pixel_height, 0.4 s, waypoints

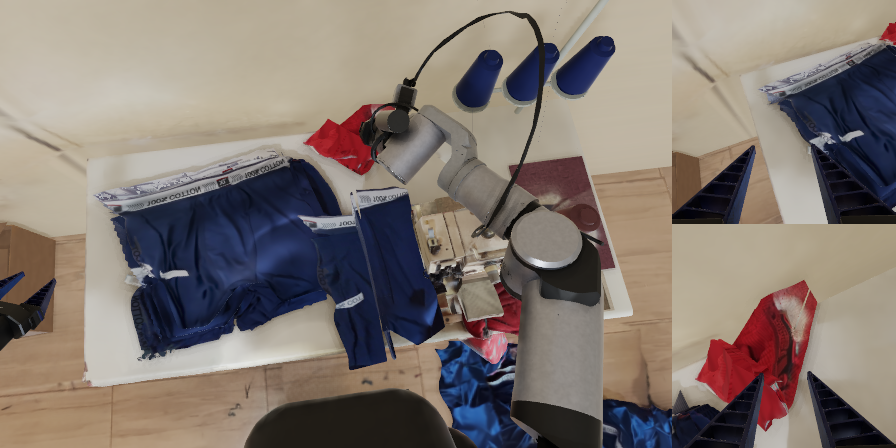R 101 890 446, -10 84 53, 95 23 -19, 46. L -524 756 107, 16 62 77, 98 0 -21, 58. Camera 978, 0 96 26, 100 0 0

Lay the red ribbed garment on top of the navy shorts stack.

R380139081500500500499
